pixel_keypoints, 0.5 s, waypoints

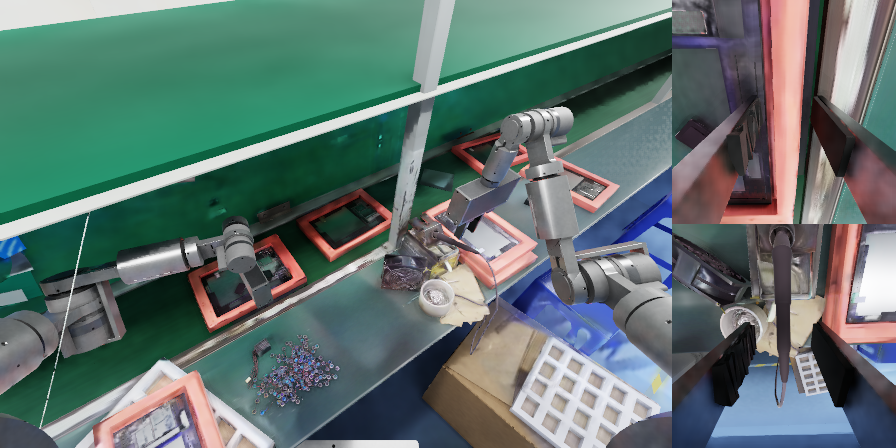R 338 17 836, -2 67 74, 86 -36 35, 40. L -225 215 926, 0 70 72, 55 60 -58, 35. Base. Camera 842, 1 -69 -72

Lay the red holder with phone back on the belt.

R645460500619517498637503502 L411568438427613449420594446
